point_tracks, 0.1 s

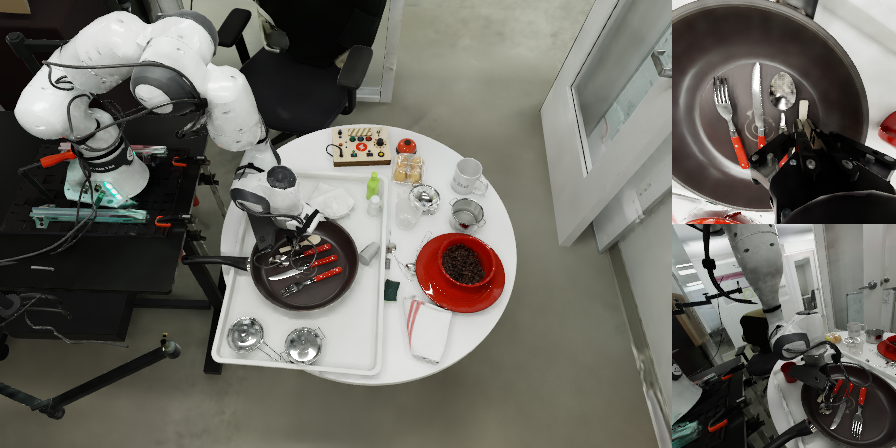R -127 62 1430, 1 52 85, -34 -80 49, 12. Camera 1284, 0 -52 -85
0: (289.9, 223.9, 1.328)
1: (295.1, 249.1, 1.423)
2: (291.9, 240.3, 1.438)

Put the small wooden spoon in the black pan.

0: (288.4, 222.3, 1.320)
1: (293.0, 246.1, 1.418)
2: (290.9, 240.5, 1.428)
